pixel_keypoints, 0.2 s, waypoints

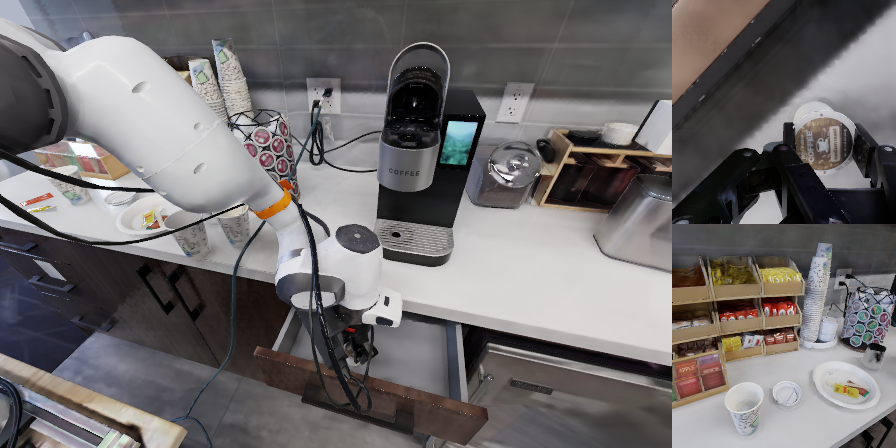R 40 291 632, 2 79 61, -50 -52 69, 44. Camera 495, -3 -79 -61

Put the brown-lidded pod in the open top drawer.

R518643500527709492508666507
